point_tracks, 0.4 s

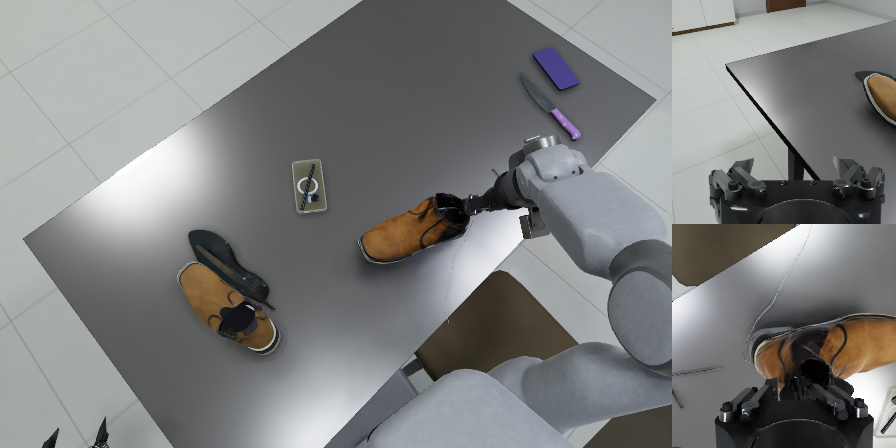R 291 -29 1014, -19 16 97, -96 20 -22, 21. L -498 394 888, -17 -49 85, 98 -20 8, 88. Camera 1104, 0 -39 -92
0: (494.6, 199.4, 0.898)
1: (474.4, 209.3, 1.019)
2: (458.1, 212.7, 1.010)
10: (60.2, 486.1, 0.786)
11: (109.2, 419.0, 0.893)
12: (52.9, 432.3, 0.884)

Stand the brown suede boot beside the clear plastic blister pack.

0: (494.6, 198.6, 0.898)
1: (470.2, 209.3, 1.016)
2: (462.2, 211.0, 1.012)
